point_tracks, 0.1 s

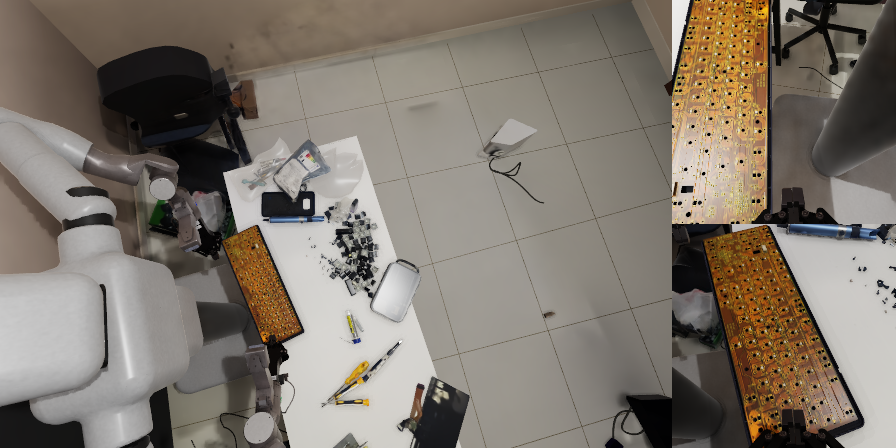R -174 314 1005, -8 -56 82, 99 -12 2, 0. L -353 96 1078, 29 79 54, -91 41 -11, 0. Camera 1132, 1 -22 -97
0: (269.7, 378.2, 0.906)
1: (269.0, 338.9, 1.004)
2: (276.3, 338.0, 1.005)
10: (195.6, 224.5, 1.013)
11: (212.8, 258.1, 1.077)
12: (219.2, 255.3, 1.079)

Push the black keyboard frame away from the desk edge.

0: (264.8, 375.1, 0.912)
1: (262.1, 337.4, 1.011)
2: (269.2, 335.9, 1.012)
10: (195.6, 225.0, 1.014)
11: (212.9, 258.7, 1.077)
12: (219.3, 255.8, 1.079)
